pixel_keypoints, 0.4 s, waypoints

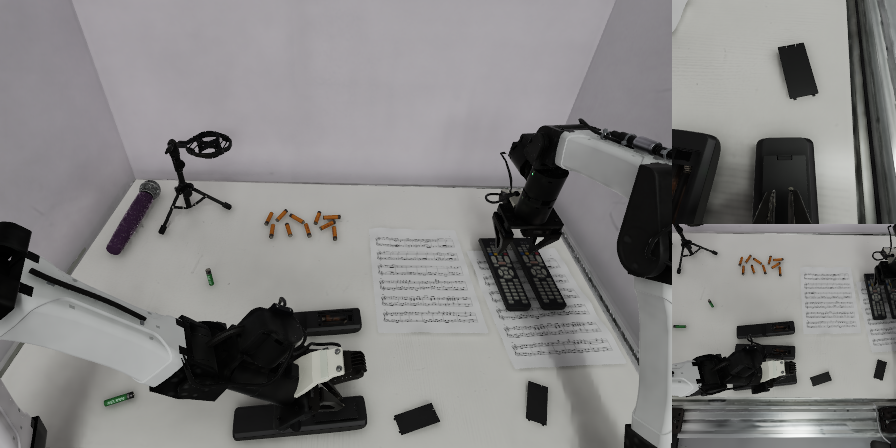R 361 47 839, -1 73 68, -100 2 -4, 62. L -3 268 633, 71 47 52, 9 68 -73, 11. Camera 670, 2 -76 -65

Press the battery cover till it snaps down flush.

R699467500696535500659536500 L438741524497788526495764521
